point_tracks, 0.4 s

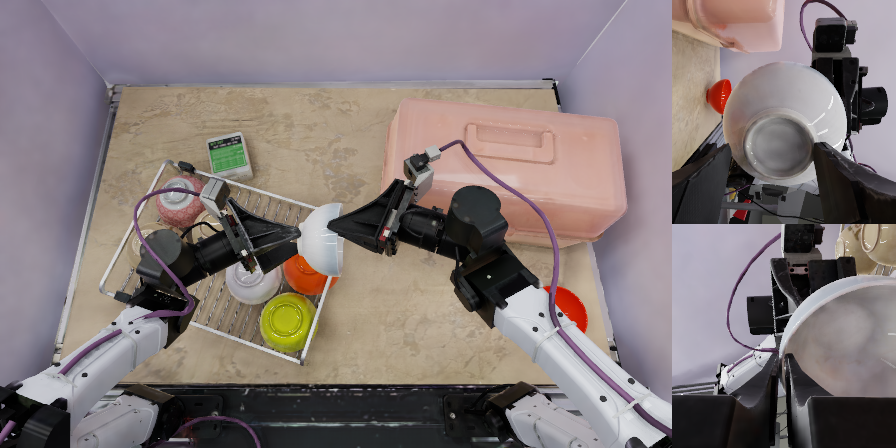R 4 -1 592, -90 -32 29, 15 40 90, 4. L -70 22 652, 87 -44 21, 1 -41 -91, 61. Camera 847, -1 -34 -94
0: (417.1, 250.8, 0.557)
1: (337.5, 219.8, 0.581)
2: (339.8, 226.5, 0.603)
10: (223.8, 272.5, 0.627)
11: (290.4, 227.8, 0.615)
12: (294.8, 246.8, 0.689)

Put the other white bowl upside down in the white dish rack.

0: (416.4, 251.6, 0.555)
1: (335.9, 222.4, 0.579)
2: (337.8, 227.8, 0.597)
10: (225.2, 269.7, 0.621)
11: (293.9, 229.6, 0.615)
12: (296.9, 241.5, 0.669)
